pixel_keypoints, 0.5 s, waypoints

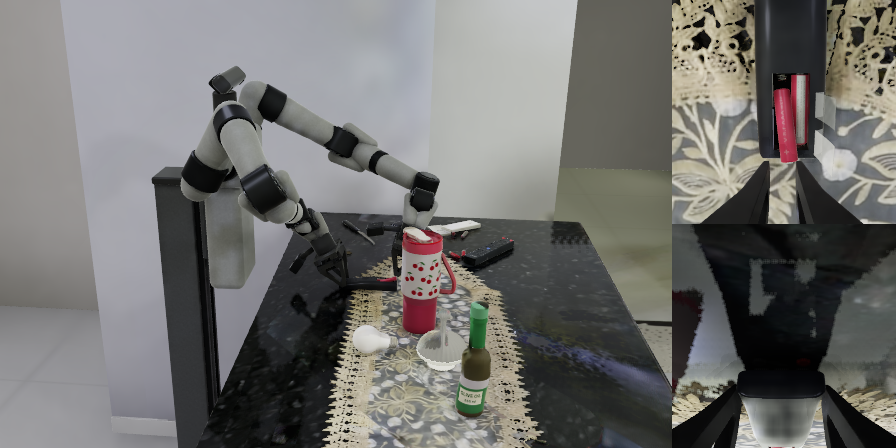R 19 143 1881, 48 84 24, 14 -34 93, 43. L 158 120 1845, -27 89 37, 15 -34 93, 14. Camera 800, 0 -94 -34

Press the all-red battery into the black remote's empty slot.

R485524500506588503509576497 L577510502563569499563575504
